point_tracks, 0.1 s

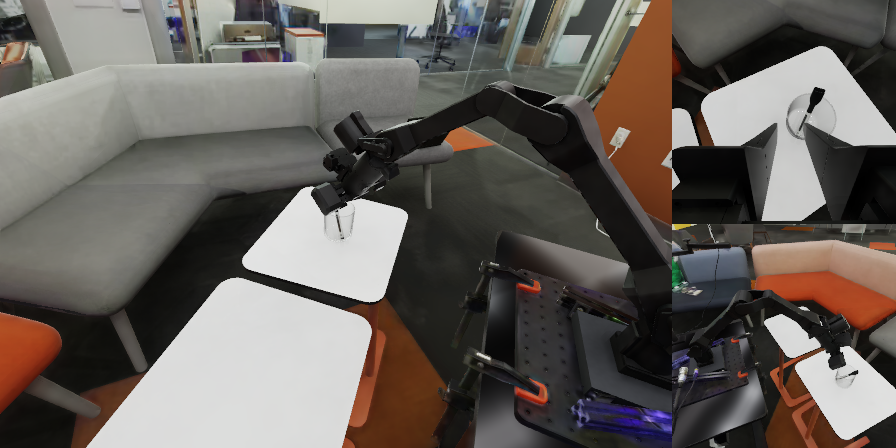R 3 -53 797, -42 38 83, 74 -39 55, 29. Camera 574, 6 -80 -60
0: (361.6, 177.4, 0.698)
1: (329.7, 205.6, 0.783)
2: (344.7, 198.5, 0.810)

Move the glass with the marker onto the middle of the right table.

done
